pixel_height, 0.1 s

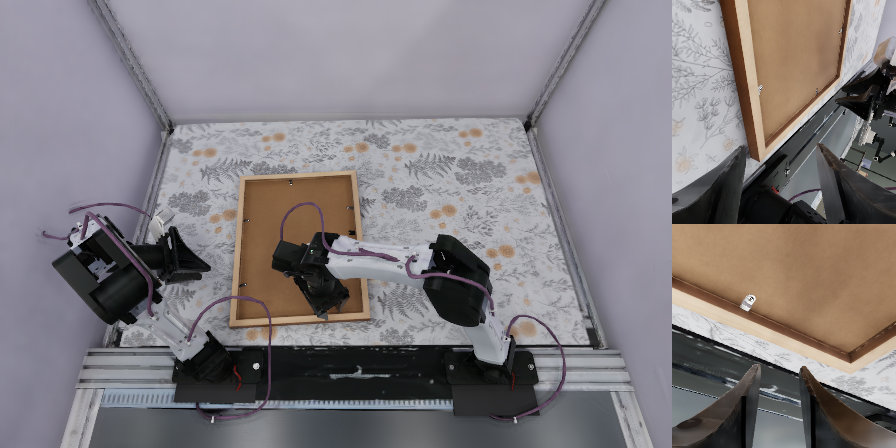R -32 900 277, -3 100 1, 83 2 56, 30. L -332 857 362, 77 56 30, 58 -81 1, 54. Camera 959, -2 87 49, 100 2 0

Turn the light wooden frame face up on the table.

R326310064508440512501 L205272096498499499501
